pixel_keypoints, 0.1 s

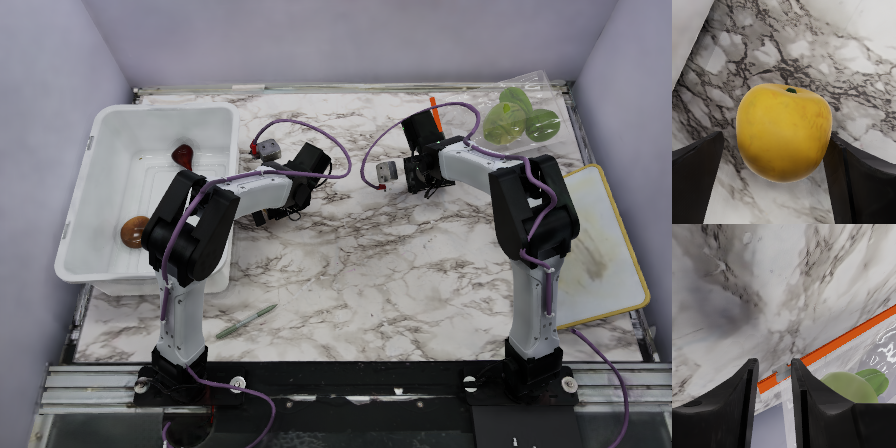R 241 -117 1127, 12 2 99, -18 -98 4, 27. L -143 -38 1109, -43 -10 90, 85 -39 36, 74. Camera 970, -2 -50 -87

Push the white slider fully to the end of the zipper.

R610405498607440496602403500 L455480500456462501416487499
